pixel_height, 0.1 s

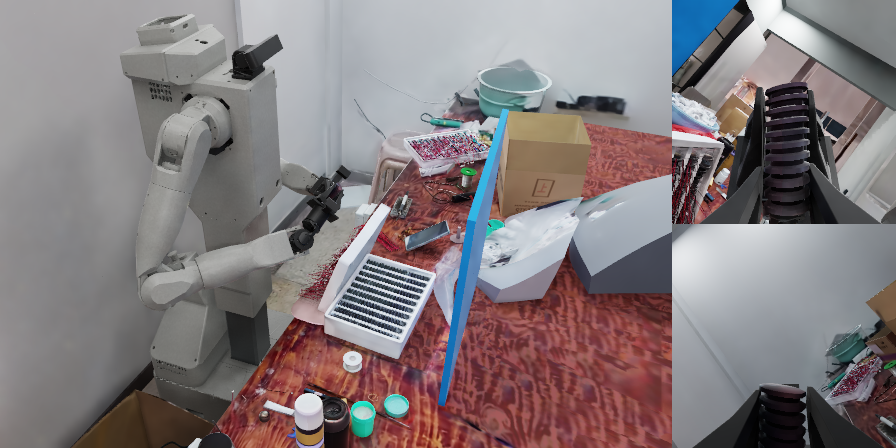R 3 969 1610, 53 -44 73, 77 61 -19, 28. L -22 1005 1628, 11 -41 -91, -76 -62 19, 27. Camera 1317, 0 56 83, 100 0 0

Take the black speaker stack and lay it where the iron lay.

R337189348500500500472 L329196312500500500514
